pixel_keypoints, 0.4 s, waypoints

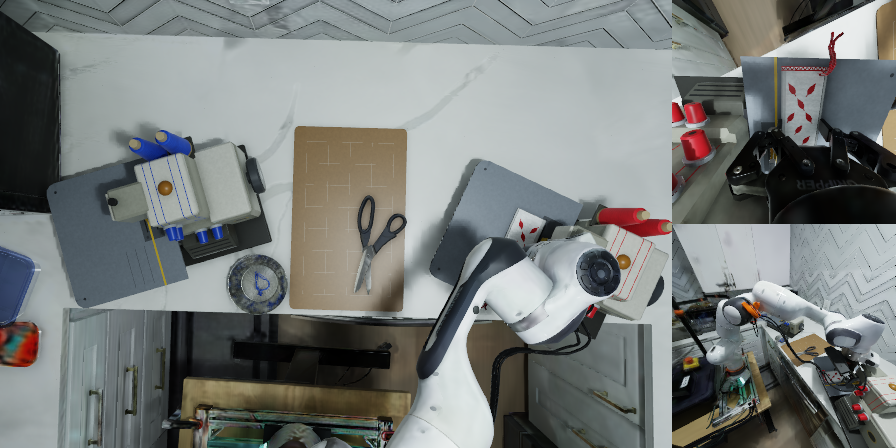R 369 77 1048, -1 3 100, -91 -42 1, 65. Camera 1147, 0 -3 -100

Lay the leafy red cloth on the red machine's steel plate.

R700559492686562493666548492
